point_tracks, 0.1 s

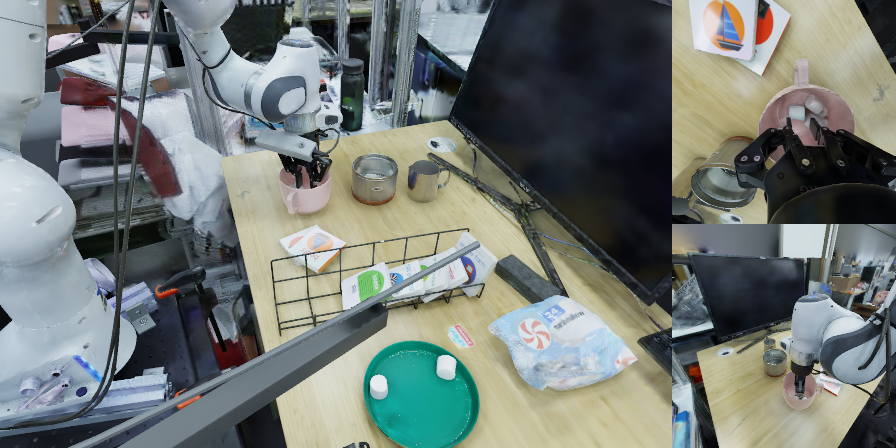R -73 -96 1036, 0 75 66, -88 -31 35, 37. Camera 667, 0 -75 -66
0: (303.8, 143.2, 0.957)
1: (316.4, 188.7, 1.026)
2: (296.7, 182.4, 1.046)

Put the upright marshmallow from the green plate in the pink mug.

0: (302.1, 118.4, 0.912)
1: (315.2, 168.0, 0.980)
2: (294.6, 161.7, 1.001)
